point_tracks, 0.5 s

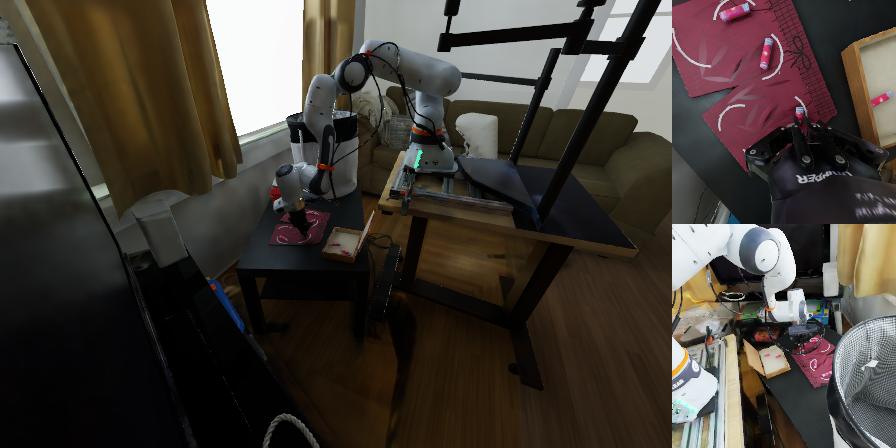R -149 42 1214, 13 70 70, 81 33 -48, 13. Camera 744, 0 -83 -55
0: (297.9, 214.2, 1.130)
1: (301.3, 231.8, 1.222)
2: (306.6, 234.3, 1.206)

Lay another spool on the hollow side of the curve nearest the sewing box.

0: (296.3, 216.0, 1.140)
1: (300.9, 233.5, 1.230)
2: (304.2, 235.0, 1.220)
